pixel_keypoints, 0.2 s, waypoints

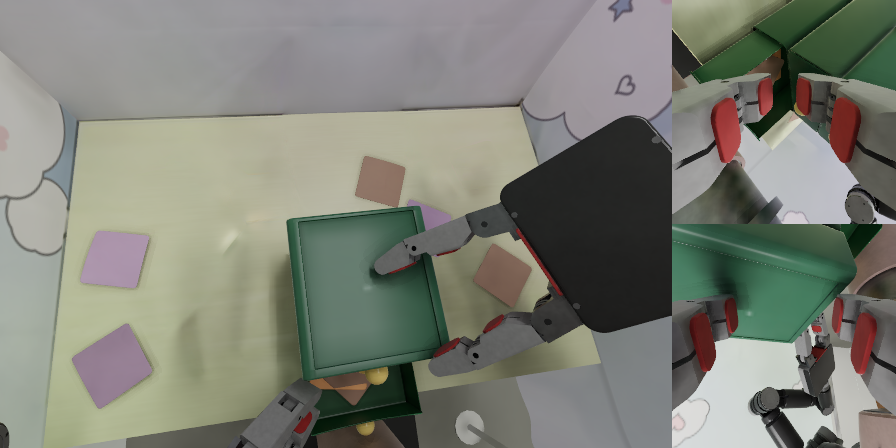R 93 105 382, -66 50 56, 44 86 -25, 106. L -39 249 458, 50 -36 79, 12 -88 -47, 31. Camera 629, 12 -27 -95

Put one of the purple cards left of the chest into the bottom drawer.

R674568500553564498604704502 L401876506449733510453773518
